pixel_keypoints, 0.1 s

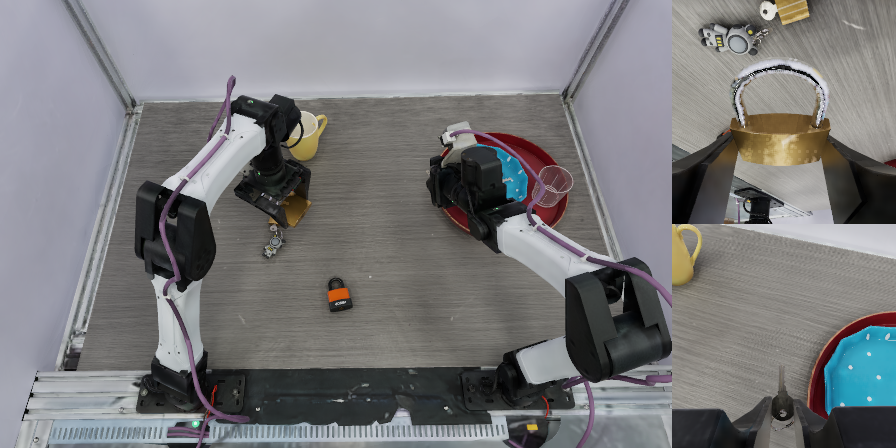R 205 -87 992, -29 -47 83, 94 -30 15, 20. L -92 -33 986, 2 51 86, 51 -75 43, 67. Camera 954, -3 -49 -87

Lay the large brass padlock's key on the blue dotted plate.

R639465517612429521621427516 L449423500462464491450488509
